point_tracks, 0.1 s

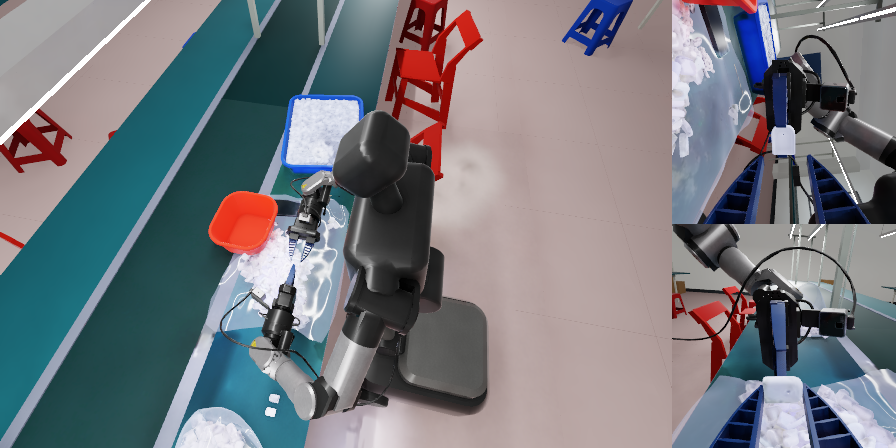R -138 120 1185, -20 83 -52, -98 -21 3, 30. L -142 159 1152, 20 -82 53, 8 -53 -85, 35. Camera 1203, 0 -54 -84
0: (305.1, 229.5, 1.248)
1: (303.8, 259.7, 1.185)
2: (289.9, 256.6, 1.186)
10: (284.5, 304.0, 1.088)
11: (294.2, 267.2, 1.129)
12: (294.5, 273.9, 1.175)

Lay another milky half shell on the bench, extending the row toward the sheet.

0: (305.3, 230.4, 1.249)
1: (303.2, 260.3, 1.184)
2: (290.7, 257.6, 1.186)
10: (285.0, 303.3, 1.092)
11: (294.5, 266.7, 1.132)
12: (295.0, 273.3, 1.179)
